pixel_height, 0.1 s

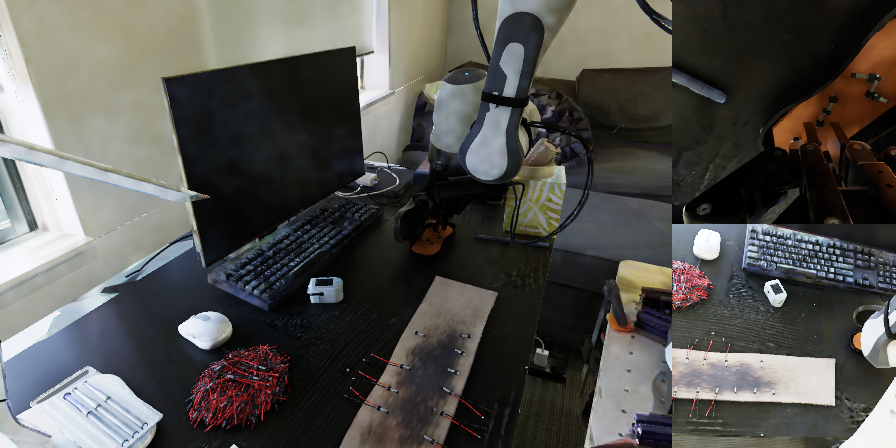R 205 458 919, -2 96 29, -98 4 -18, 14. Camera 497, -2 44 90, 100 5 0

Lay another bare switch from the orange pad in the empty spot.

R439224038500500500501
